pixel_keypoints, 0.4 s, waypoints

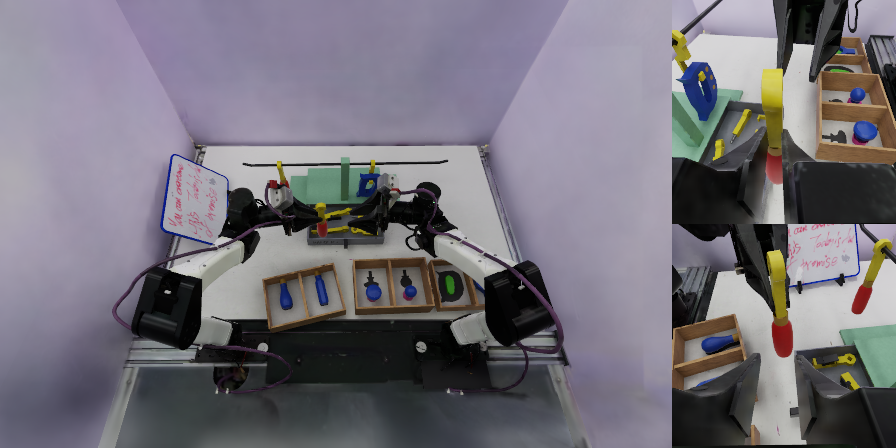R 45 -18 842, -99 -7 9, 11 -83 55, 30. L -48 -20 851, 99 -14 8, 16 86 -48, 12. Camera 950, -1 -52 -86

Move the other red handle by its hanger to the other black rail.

R559511529519488577528474565 L410505502451475545447468534
